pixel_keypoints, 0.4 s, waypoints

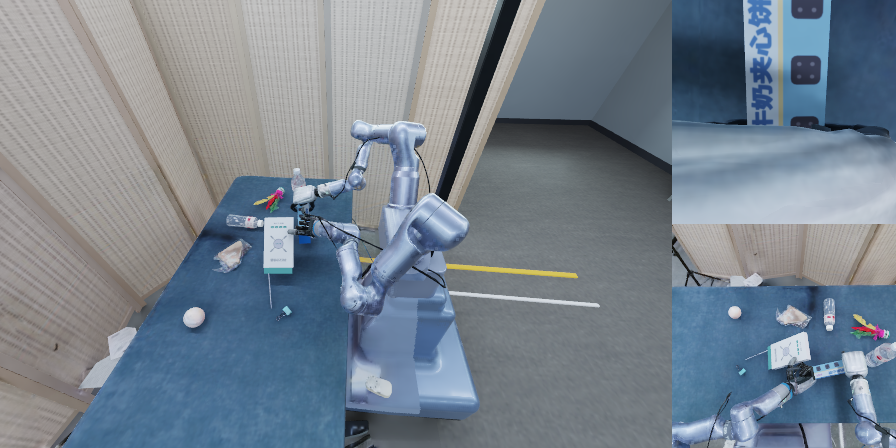R -151 -64 1202, -1 75 66, -99 7 -10, 50, tips -18 96 111, -35 138 128, -33 76 79, -49 76 68, -62 75 55. L -177 30 993, -97 22 7, 8 7 99, 22, tips 4 98 108, 24 119 137, 30 74 94, 41 75 75, 56 74 64. Camera 852, 0 -74 -68

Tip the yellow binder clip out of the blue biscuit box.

R446442475455472487442474483t500499501 L483509463454516465452518476t500499501i500500500
